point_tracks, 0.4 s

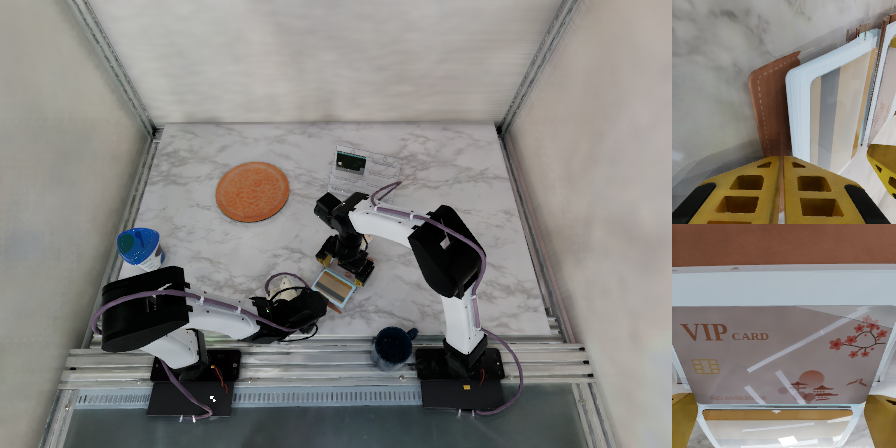R 17 126 1003, -12 66 74, 85 45 -27, 85. L -34 196 976, 44 -9 89, 47 -82 -32, 0. Camera 954, 1 -51 -86
0: (348.9, 243.8, 0.914)
1: (325.3, 263.0, 1.017)
2: (359.9, 282.5, 0.989)
10: (297.3, 316.2, 0.869)
11: (324.5, 298.9, 0.973)
12: (320.8, 305.0, 0.979)

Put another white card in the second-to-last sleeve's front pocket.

0: (348.9, 243.4, 0.914)
1: (325.9, 262.6, 1.018)
2: (359.7, 281.6, 0.990)
10: (297.4, 316.2, 0.869)
11: (324.6, 298.9, 0.973)
12: (320.9, 304.9, 0.979)
